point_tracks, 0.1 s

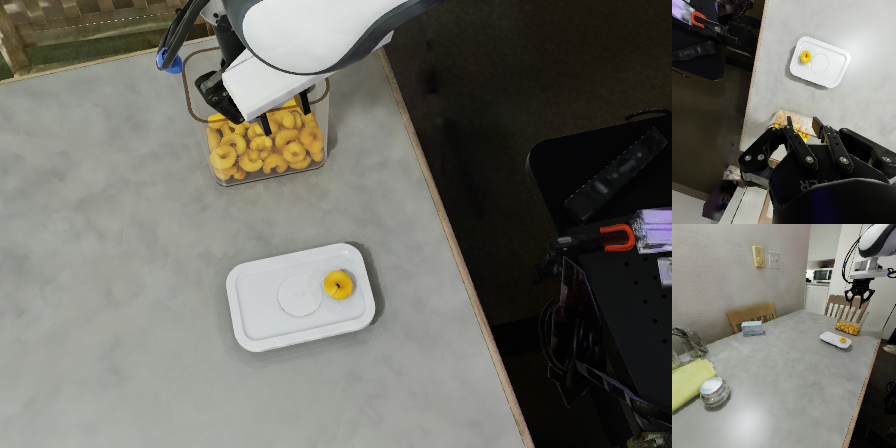R -55 -113 751, 10 45 89, -85 50 -16, 41. Camera 819, 0 -44 -90
0: (259.6, 31.6, 0.644)
1: (308.0, 98.3, 0.756)
2: (255.9, 126.8, 0.746)

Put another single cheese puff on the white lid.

0: (234.5, 2.7, 0.667)
1: (289.6, 67.3, 0.778)
2: (242.2, 98.9, 0.769)
